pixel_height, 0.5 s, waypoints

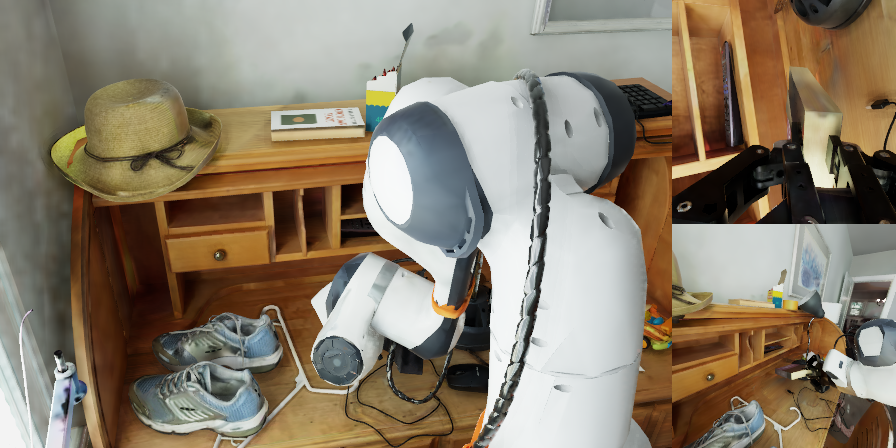R 77 730 858, 22 47 86, -11 88 -45, 21. Camera 908, 0 54 84, 100 0 0

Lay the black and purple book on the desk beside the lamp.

R393289136500500501479
